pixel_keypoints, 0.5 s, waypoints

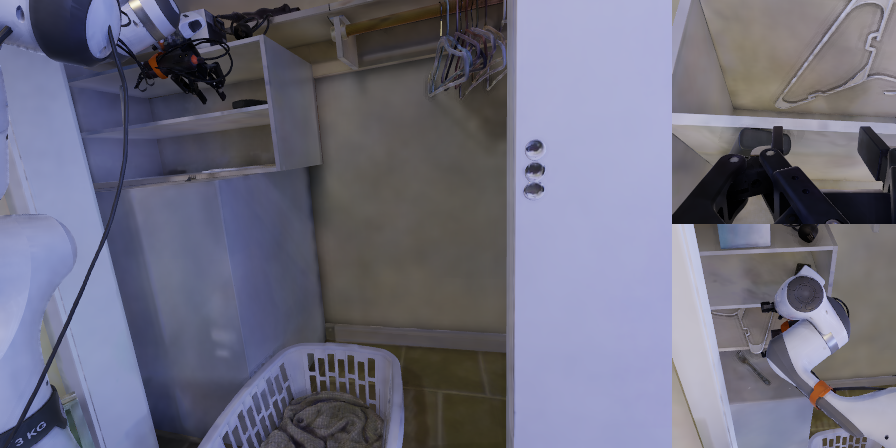R -353 -361 942, 24 50 83, -97 7 24, 58. Camera 835, -10 -97 -20

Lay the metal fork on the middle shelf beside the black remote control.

R342293459375346477351350459
